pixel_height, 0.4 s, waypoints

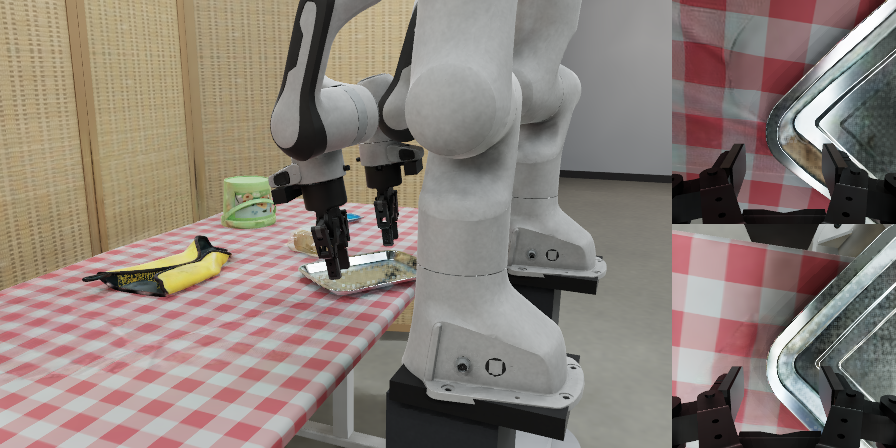R 114 332 1256, 12 99 -4, -27 -1 -96, 49. L 2 326 1028, 18 98 -5, 28 0 96, 50. Camera 385, 0 24 97, 100 1 0

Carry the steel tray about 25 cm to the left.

R391236052502501500501 L338268054500499500499
